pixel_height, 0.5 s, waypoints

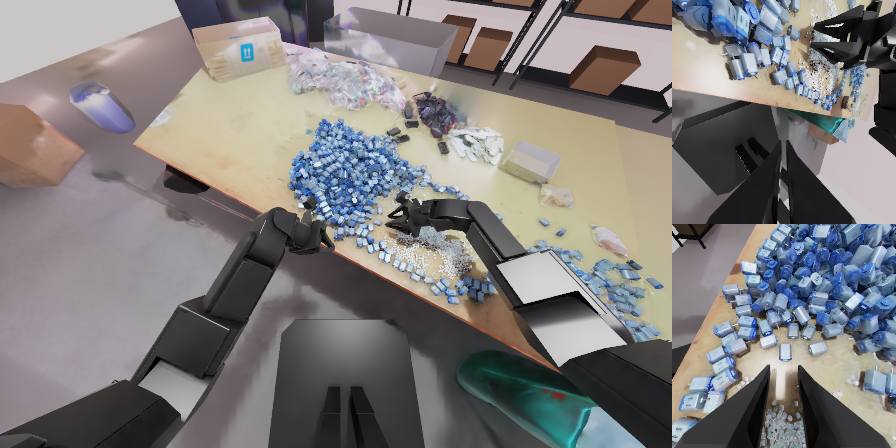R 168 554 330, -69 67 29, 38 0 92, 32. L -21 485 208, 68 73 0, 73 -67 -15, 5. Base. Camera 601, -1 87 50, 100 1 0

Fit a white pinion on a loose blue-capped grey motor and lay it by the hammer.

R388220044501499500501 L330247116500500500499 B500500500
